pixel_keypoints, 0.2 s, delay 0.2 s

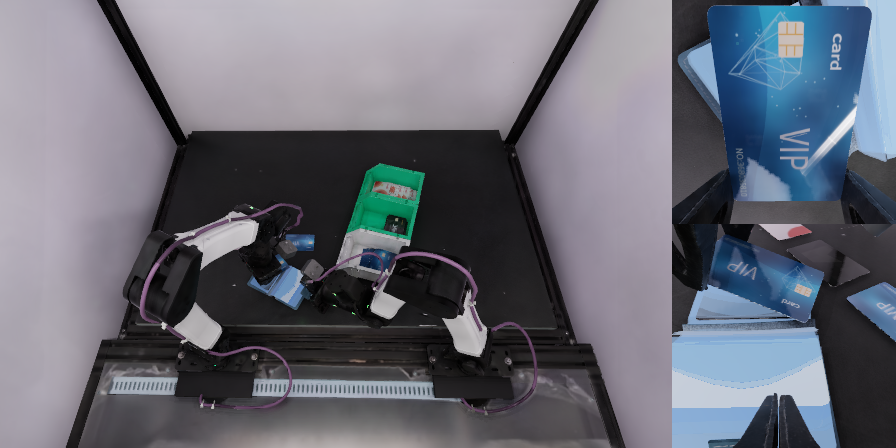R -84 159 1000, -76 -16 63, 51 -74 44, 0. L -200 132 990, -13 55 83, 63 69 -36, 53. Camera 965, -2 -51 -86

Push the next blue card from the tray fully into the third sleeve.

R503607505466592503470583503 L424544506432589507419563504
